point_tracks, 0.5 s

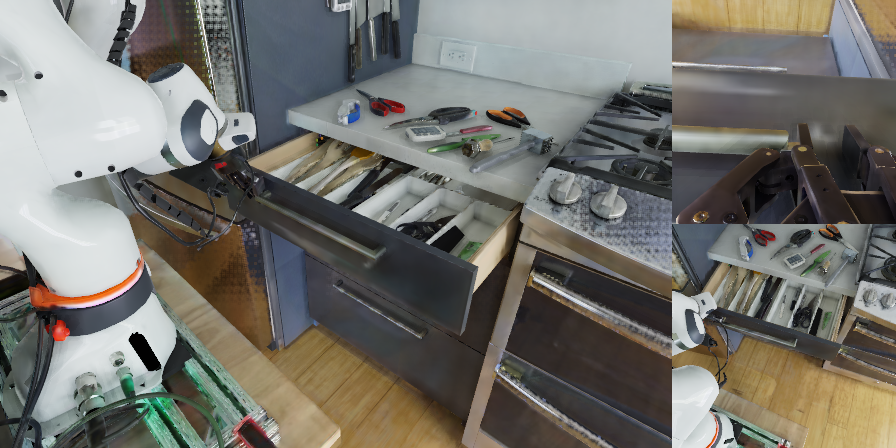R -189 -67 987, 29 56 78, -76 -35 54, 30. Camera 412, -2 -82 -57
0: (229.6, 160.4, 0.894)
1: (261.9, 198.5, 0.973)
2: (247.9, 191.9, 1.000)

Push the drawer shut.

0: (254.6, 143.2, 0.948)
1: (285.3, 174.8, 1.038)
2: (271.3, 167.5, 1.063)
